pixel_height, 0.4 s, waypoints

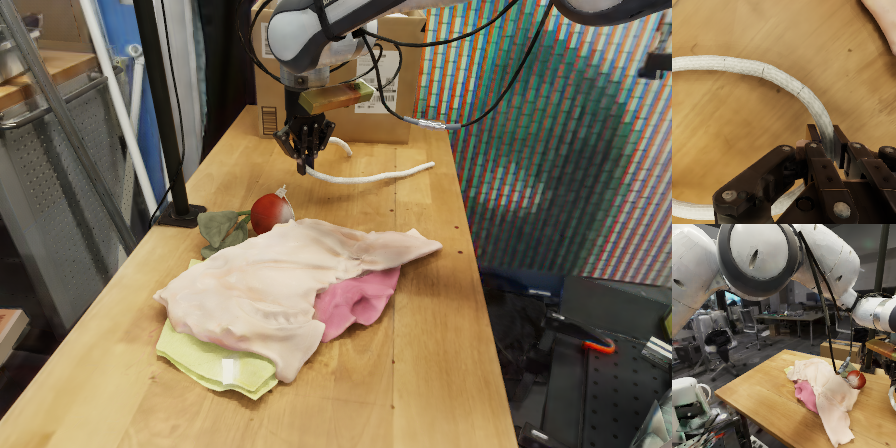R -46 421 814, 1 100 -3, -78 -1 -63, 13. Camera 496, 2 56 83, 100 -4 0

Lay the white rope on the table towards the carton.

R298184035504502500487
